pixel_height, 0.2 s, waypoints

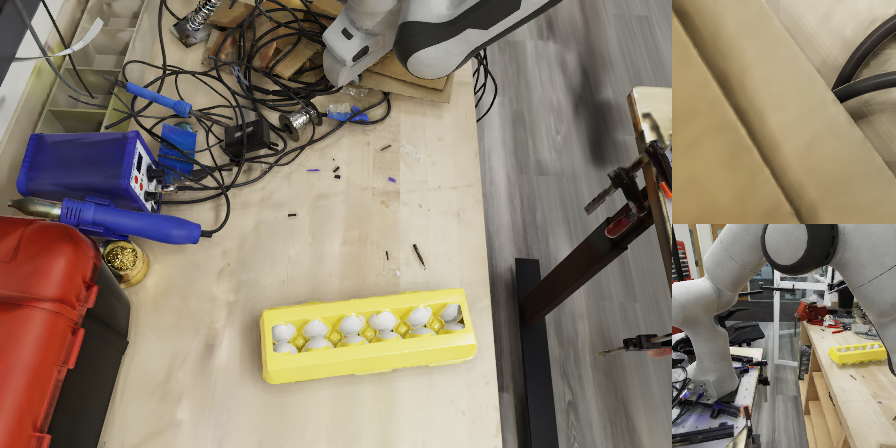R 77 667 663, 8 97 24, -78 21 -60, 78. Camera 711, 1 89 45, 100 -1 0

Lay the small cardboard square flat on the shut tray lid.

R374061043500500501501
